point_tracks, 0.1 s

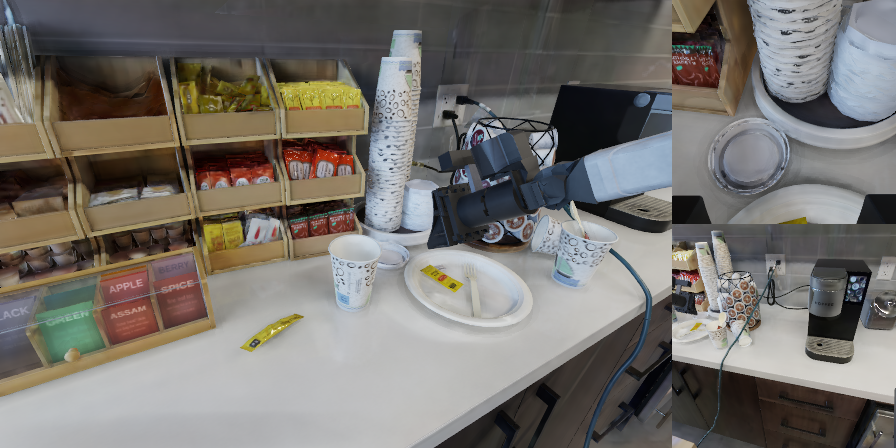R 196 38 635, -43 19 88, 87 -15 46, 30. Camera 400, 2 -89 -46
0: (491.5, 233.5, 0.529)
1: (428.8, 246.3, 0.624)
2: (447.7, 241.6, 0.647)

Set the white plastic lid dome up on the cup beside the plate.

0: (485.7, 229.6, 0.530)
1: (423.7, 245.6, 0.622)
2: (442.4, 238.8, 0.647)
